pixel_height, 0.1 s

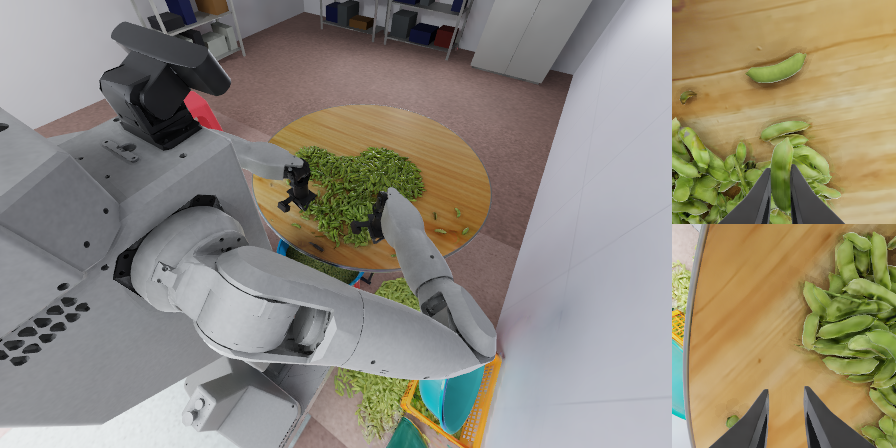R 147 837 547, -11 99 -3, -20 1 98, 23. L -131 835 697, 0 100 1, -74 0 68, 12. Camera 906, 0 80 59, 100 0 0

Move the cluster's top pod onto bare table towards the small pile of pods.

R368234076501501498501 L298205071500489500498
